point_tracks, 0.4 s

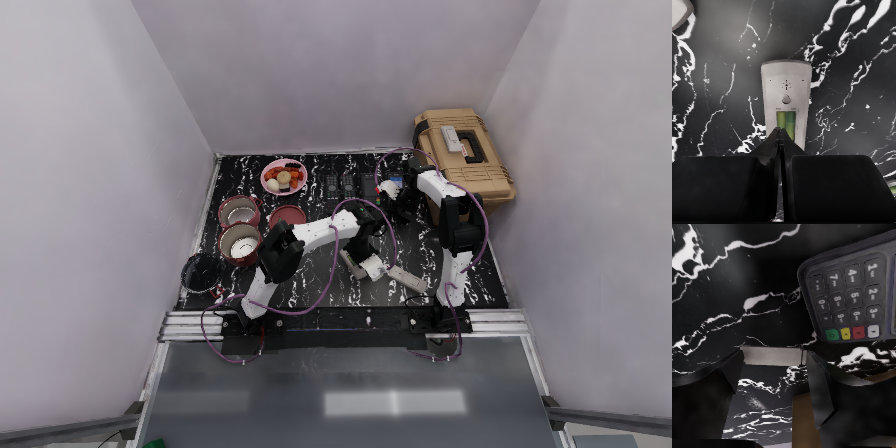R 271 -34 1083, -19 42 89, 39 -79 46, 61. L 75 121 965, 16 70 69, -86 44 -25, 0. Camera 952, 0 -50 -86
0: (419.6, 199.7, 0.977)
1: (402.7, 223.4, 1.065)
2: (408.5, 207.2, 1.102)
10: (353.5, 235.7, 0.882)
11: (355.1, 260.3, 0.962)
12: (359.9, 257.6, 0.967)

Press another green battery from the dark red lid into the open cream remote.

0: (419.6, 199.8, 0.977)
1: (402.9, 222.8, 1.066)
2: (408.3, 207.7, 1.101)
10: (340.4, 227.6, 0.853)
11: (342.0, 252.9, 0.937)
12: (346.5, 249.6, 0.944)
